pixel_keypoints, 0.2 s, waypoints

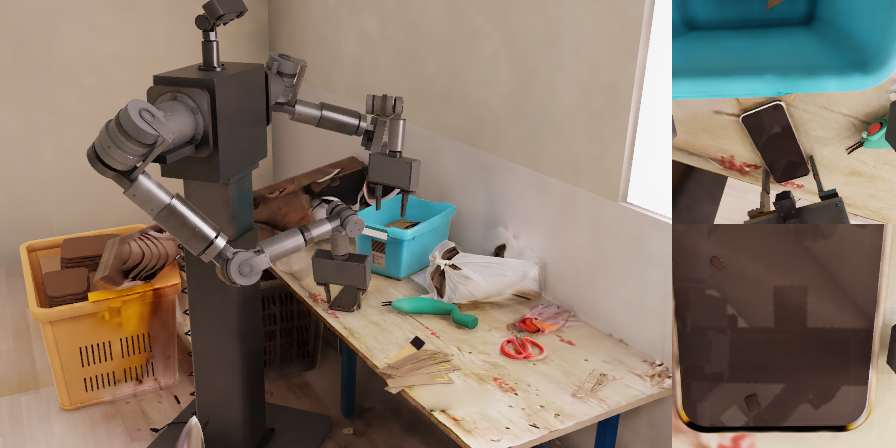R 23 215 2063, 7 82 56, 95 11 -28, 80. L 159 -43 2164, -6 96 29, 77 22 -59, 80. Camera 927, 0 -94 -34

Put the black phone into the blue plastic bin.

R505565500491612500525620500 L557418500566483501541474499
